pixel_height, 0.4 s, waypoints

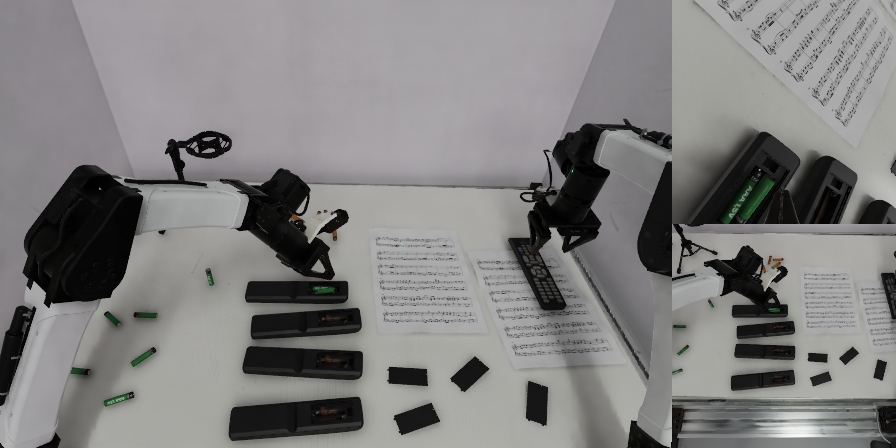R 442 577 610, 0 100 4, -100 0 -3, 62. L -6 601 552, 62 78 4, 55 -40 -74, 0. Camera 670, 1 65 76, 100 -2 0

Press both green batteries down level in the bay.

R550246094500500500499 L329275065443432496500
